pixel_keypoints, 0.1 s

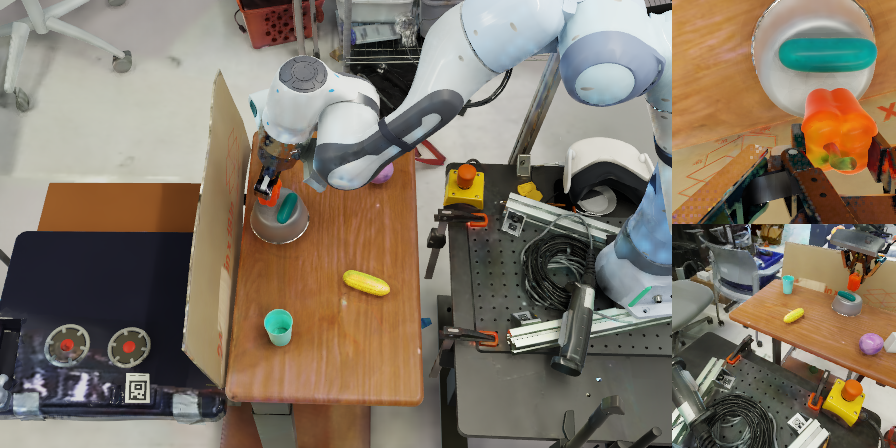R -128 -73 1374, -23 43 87, -32 81 -49, 40. Camera 1250, 0 -52 -85

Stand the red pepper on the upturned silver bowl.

R441396508433438500429450515
